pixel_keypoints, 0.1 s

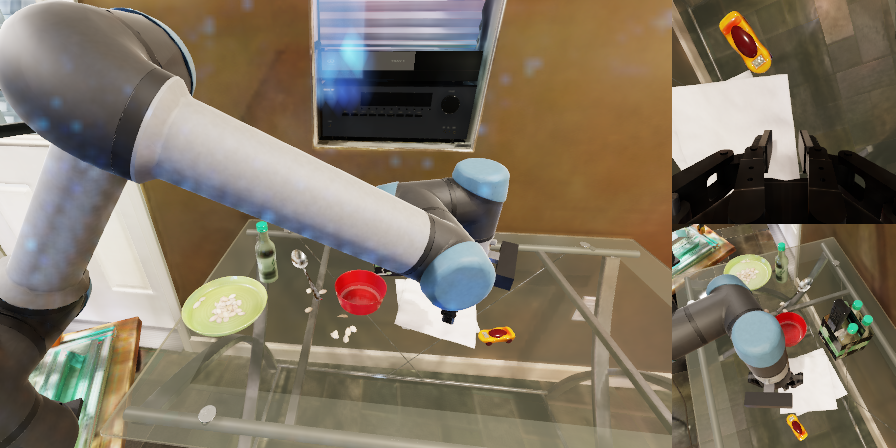R 223 167 632, 5 82 57, -48 52 -71, 25. Camera 549, -1 -86 -50

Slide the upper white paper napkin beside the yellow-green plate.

R624563514615621509610645507
